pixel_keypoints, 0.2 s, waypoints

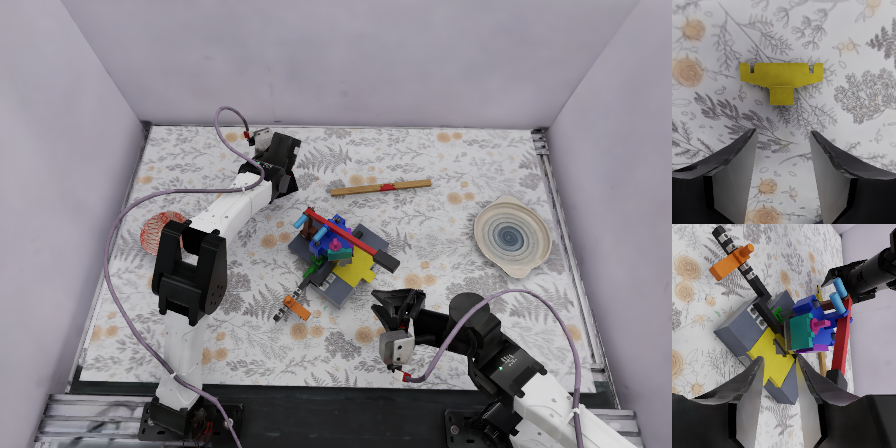R 75 147 743, -90 -15 41, 0 -94 -35, 26. L -155 -89 1008, -24 -17 96, 92 -35 17, 43. Camera 909, 0 -46 -89

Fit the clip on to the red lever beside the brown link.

R604641500540631499540603501 L443456529451443526427455526
